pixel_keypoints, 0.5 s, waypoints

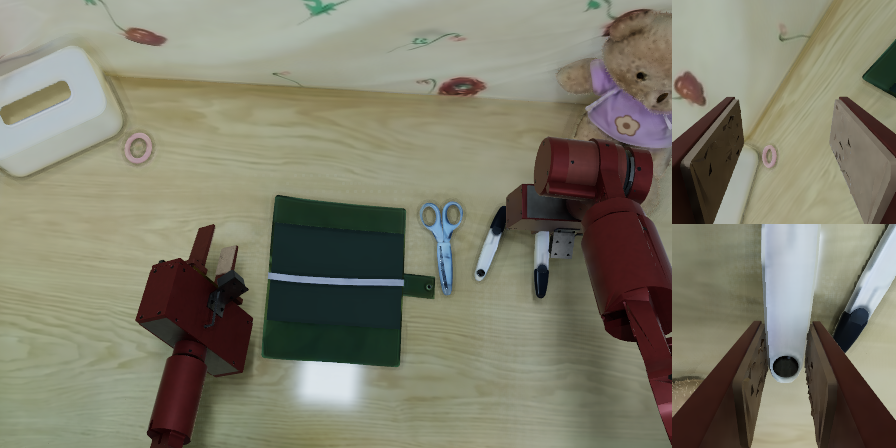R 282 1 1060, -5 17 98, -100 -5 -4, 16. L -147 27 963, 12 -80 59, 51 56 66, 38. Camera 1106, 0 -19 -98

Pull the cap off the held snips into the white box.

R655450469605461467593453460 L399671493430559492404524495
